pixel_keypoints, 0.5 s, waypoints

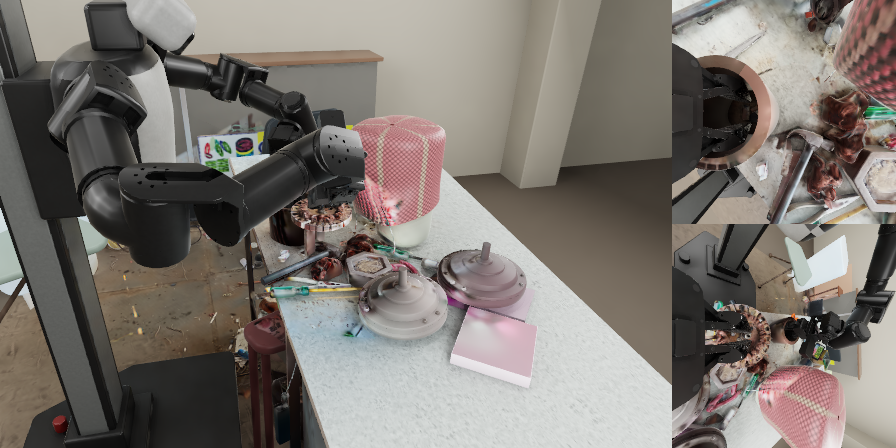R -30 -42 1097, -18 20 96, 98 -9 20, 12. L -114 3 1412, 6 88 46, -39 45 -80, 39. Camera 720, 2 -87 -49

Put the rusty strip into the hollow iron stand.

R495449500482472501490471499 L452396469452466467462451473
